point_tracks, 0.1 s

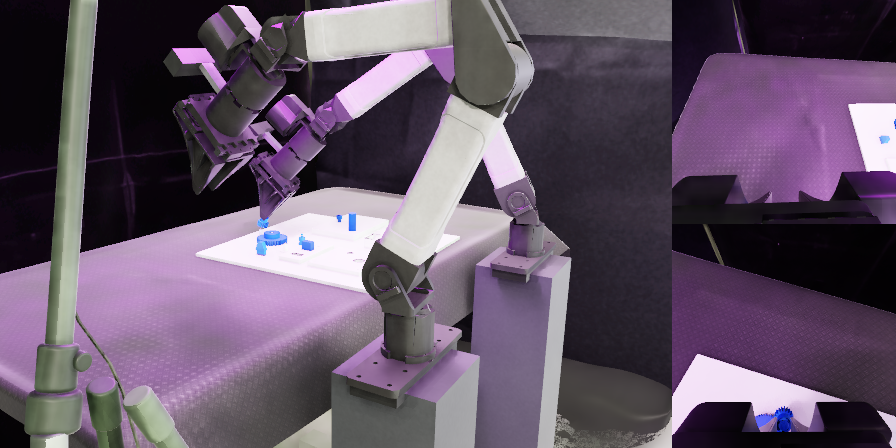R -142 -20 1360, -69 64 35, 26 -24 94, 12. L -182 -55 935, -63 54 56, 53 -23 82, 28. Camera 382, 0 -97 -25
0: (306.1, 175.4, 1.318)
1: (263.9, 215.9, 1.345)
2: (269.6, 212.4, 1.376)
10: (255.0, 132.1, 0.868)
11: (218.7, 181.8, 0.955)
12: (195.3, 187.9, 0.916)

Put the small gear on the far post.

0: (306.3, 176.7, 1.319)
1: (265.0, 216.1, 1.352)
2: (268.5, 213.9, 1.370)
10: (254.9, 132.2, 0.868)
11: (218.6, 181.9, 0.955)
12: (195.5, 188.0, 0.916)
